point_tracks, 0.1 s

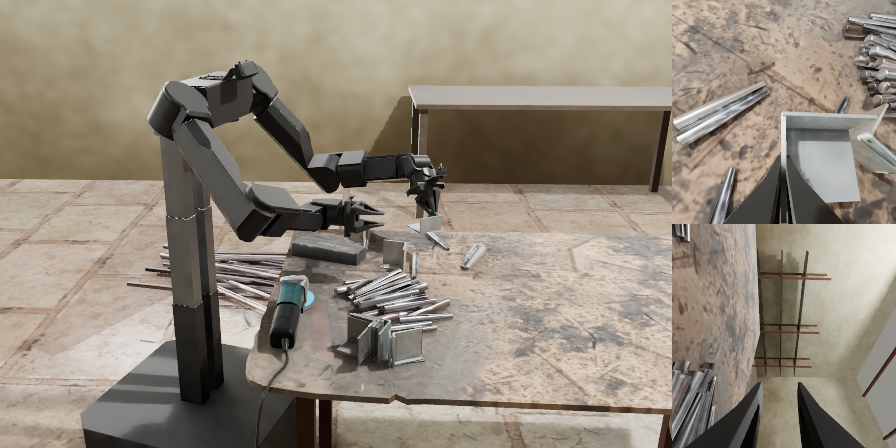R 116 -14 1858, 97 8 -24, 0 -95 -33, 27. L 286 -29 2052, 23 89 -40, -88 1 -48, 3. Camera 804, 0 -94 -34
0: (336.1, 215.1, 1.887)
1: (379.8, 227.0, 1.866)
2: (380.2, 210.3, 1.851)
10: (422.2, 178.9, 2.100)
11: (430.6, 214.2, 2.046)
12: (437.0, 214.2, 2.057)

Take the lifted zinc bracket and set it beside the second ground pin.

0: (334.9, 214.5, 1.886)
1: (378.7, 226.5, 1.867)
2: (379.0, 209.5, 1.851)
10: (423.3, 183.1, 2.163)
11: (428.7, 218.0, 2.111)
12: (434.4, 218.2, 2.119)
